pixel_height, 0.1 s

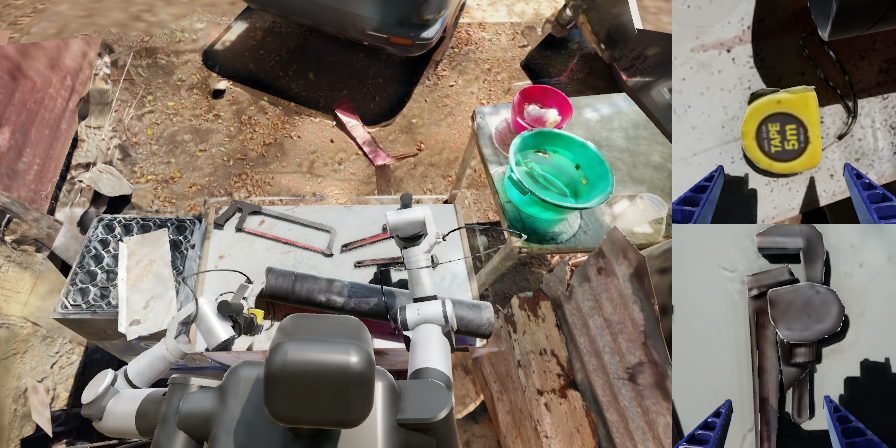R 244 1149 453, 21 98 4, 15 1 -99, 61. L -276 1137 234, 9 97 24, 94 0 -33, 81. Camera 1208, 0 89 45, 100 0 0

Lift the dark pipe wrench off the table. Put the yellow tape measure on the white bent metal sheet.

R407257055499504501499 L246321071500500500499
